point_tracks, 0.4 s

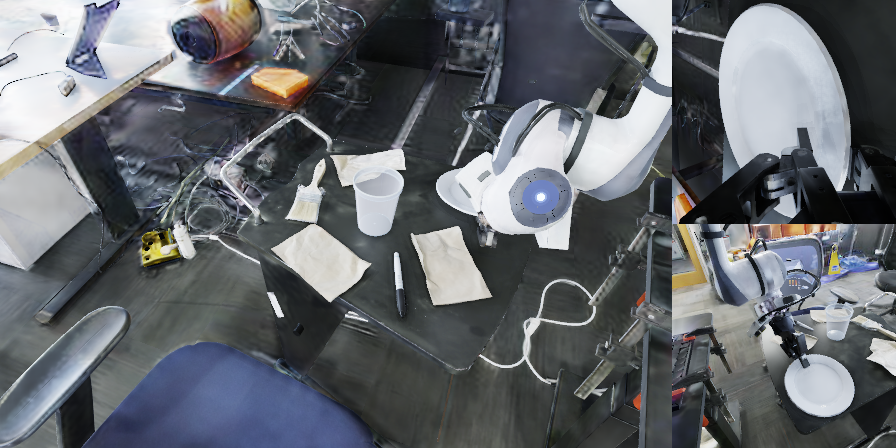R 291 -25 846, 15 2 99, -11 99 0, 26. Camera 599, 0 -72 -70
0: (496.9, 208.3, 0.727)
1: (484.5, 200.0, 0.846)
2: (481.9, 223.0, 0.846)

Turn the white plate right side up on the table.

0: (493.7, 212.1, 0.710)
1: (480.1, 203.4, 0.830)
2: (477.4, 226.8, 0.829)
